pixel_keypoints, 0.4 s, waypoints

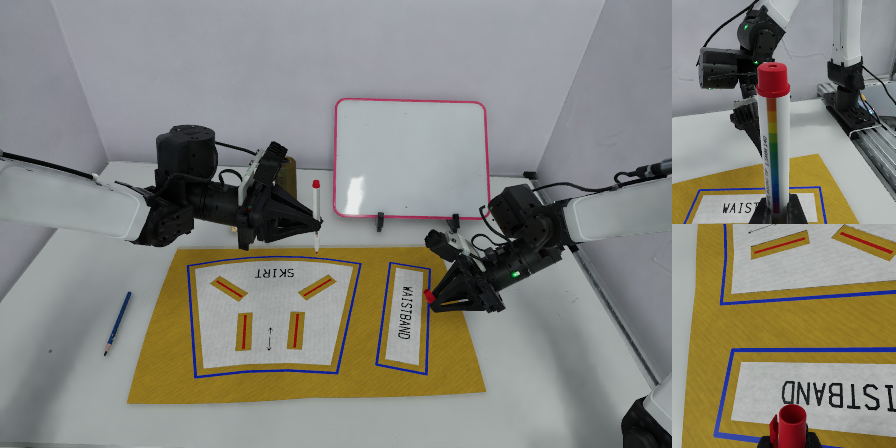R 167 126 694, -80 51 32, 8 -44 89, 14. L -35 -4 596, 98 20 -5, -17 67 -72, 9. Camera 620, 4 -76 -65

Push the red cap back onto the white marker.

R633543526563588494560576475 L392471500474504505476489495
